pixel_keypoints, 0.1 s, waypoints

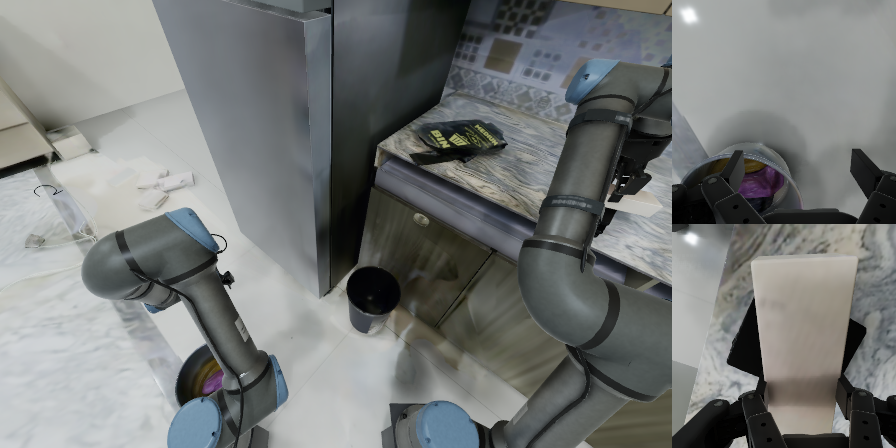R 693 -82 686, 17 70 70, 29 -71 64, 55. L -504 292 1170, -2 66 75, 91 -30 29, 88. Camera 535, 2 -66 -75

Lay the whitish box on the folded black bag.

R796395511774472507763441513 L375579500397594500371608500
